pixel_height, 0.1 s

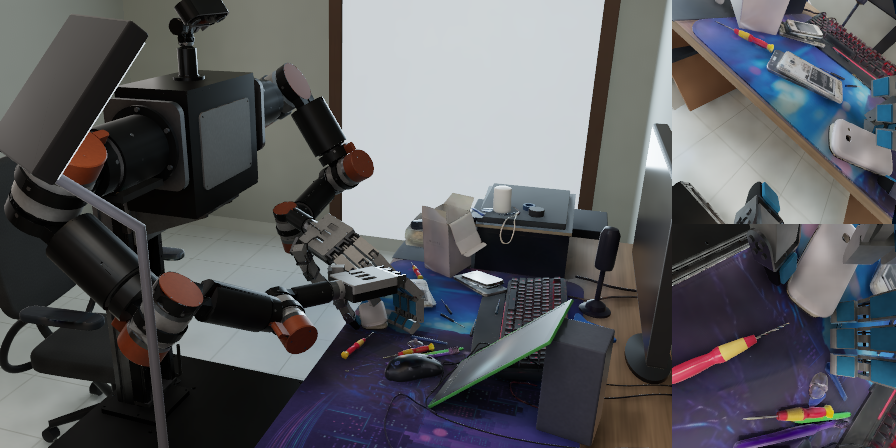R 85 739 1369, 9 100 -2, -100 9 5, 59, tips -99 -57 141, -112 -131 143, -85 -147 139, -59 -163 137. L 25 721 1516, 43 87 23, 82 -28 -50, 140, tips -104 37 147, -154 201 129, -125 219 128, -92 230 129. Camera 754, 0 34 94, 100 0 0

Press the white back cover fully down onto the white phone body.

R373322015500500500502i500500500m500500500r500500500 L346287033500500500502t500500500i500500500m500500500r500500500
